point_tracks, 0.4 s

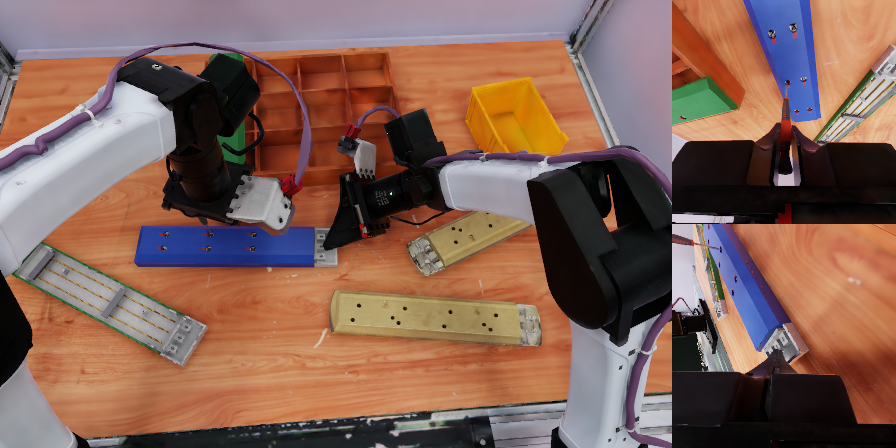R -9 24 748, -85 27 45, 46 -6 89, 0. L -195 -22 669, -4 42 91, -26 87 -41, 13. Camera 697, 2 -46 -89
0: (400.1, 218.2, 0.694)
1: (327.3, 240.1, 0.739)
2: (333.3, 239.1, 0.757)
10: (173.5, 162.2, 0.560)
11: (192.0, 218.6, 0.662)
12: (201.2, 198.3, 0.676)

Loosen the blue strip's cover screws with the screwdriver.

0: (402.2, 227.2, 0.709)
1: (333.8, 250.2, 0.762)
2: (340.4, 249.1, 0.779)
10: (177.3, 166.3, 0.569)
11: (195.4, 218.3, 0.673)
12: (200.9, 206.2, 0.682)
